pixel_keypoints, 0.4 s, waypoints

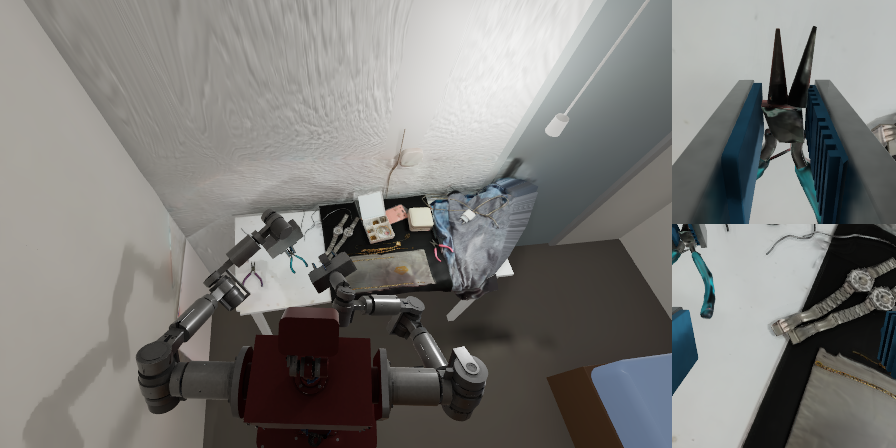R -41 130 1245, -23 -21 95, 85 -52 9, 73. L -181 111 1380, 11 45 88, 79 -59 20, 17. Camera 1321, 3 -54 -84

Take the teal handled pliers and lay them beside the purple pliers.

R495572501476566500500544501 L438529517446549513441551516
